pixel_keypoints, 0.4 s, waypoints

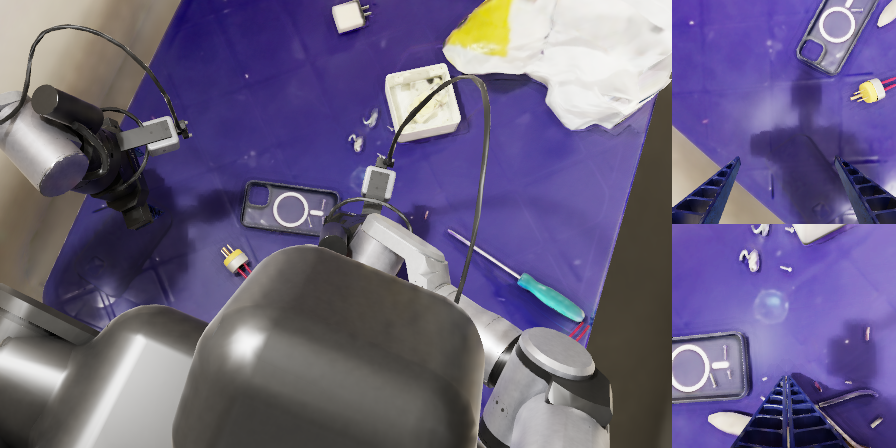R 46 5 1291, 2 -23 97, 98 22 3, 4. L -273 -61 1225, 31 11 94, 37 90 -22, 95. Camera 1284, 0 -25 -97

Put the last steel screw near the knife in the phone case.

R529532493520499494532503494 L268418500328492500303385500
